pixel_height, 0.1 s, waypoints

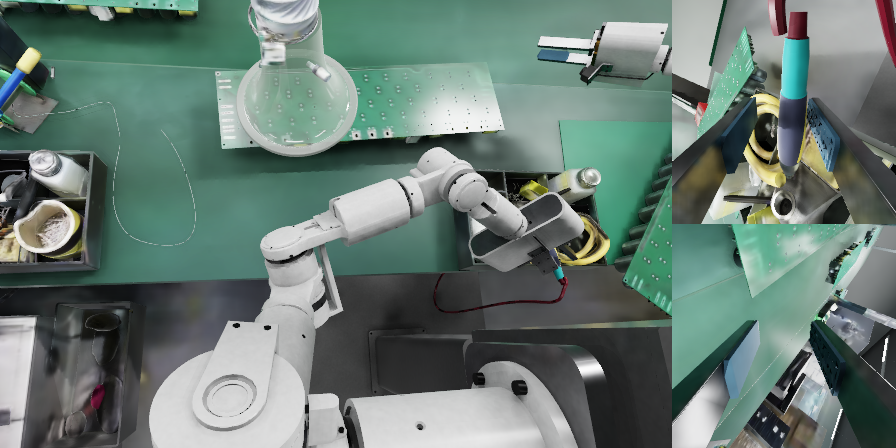R 519 637 549, -77 49 40, -57 -82 -8, 40. L 527 698 135, 81 55 -19, -58 73 -36, 41. Camera 809, 14 96 26, 99 -15 0

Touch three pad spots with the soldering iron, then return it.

R546049172499500500499 L556258109500500500499
